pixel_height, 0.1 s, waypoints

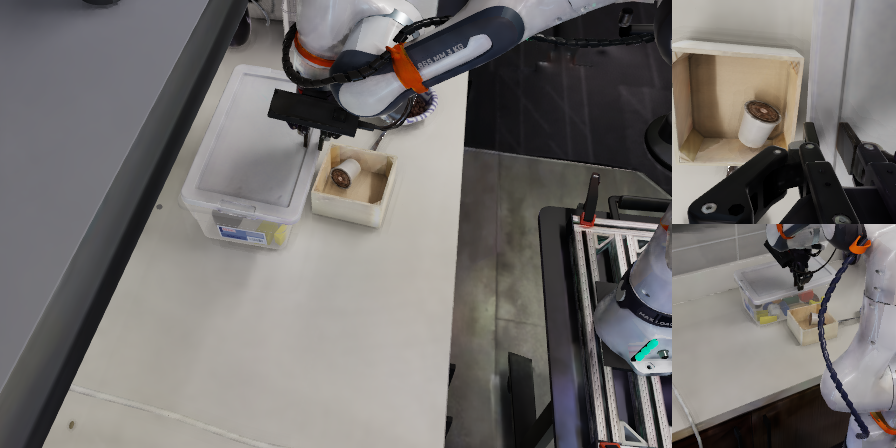R -39 819 785, -9 99 7, -97 -10 20, 20. Camera 972, 0 80 59, 100 0 0

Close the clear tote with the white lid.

R311139160501500501481
